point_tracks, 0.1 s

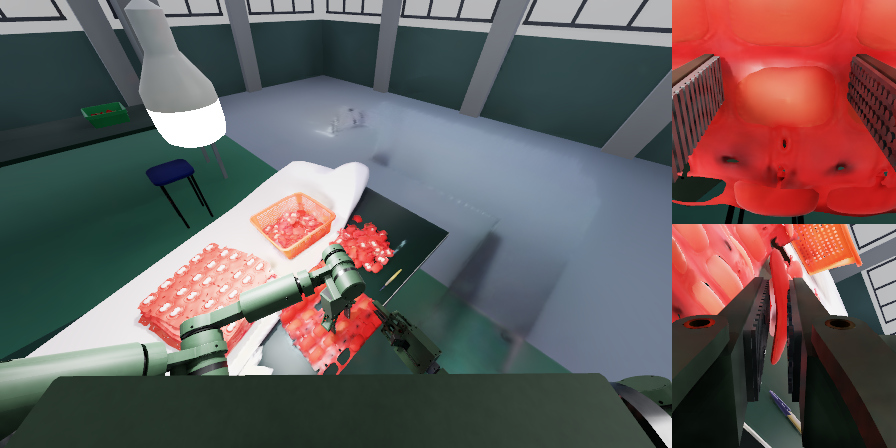R 133 273 744, -55 -48 68, 33 -88 -35, 8. L 14 328 751, 5 75 66, 69 -51 52, 60. Base. Camera 781, 1 -71 -70
0: (403.9, 337.0, 0.662)
1: (374.7, 310.2, 0.749)
2: (378.1, 303.7, 0.739)
10: (338.5, 304.2, 0.671)
11: (348.1, 314.0, 0.772)
12: (331.7, 331.8, 0.730)
base: (0.000, 0.000, 0.000)

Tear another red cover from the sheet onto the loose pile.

0: (407.2, 320.1, 0.688)
1: (380.4, 295.7, 0.780)
2: (384.1, 289.9, 0.774)
10: (338.5, 304.2, 0.671)
11: (347.7, 314.4, 0.771)
12: (332.1, 331.3, 0.731)
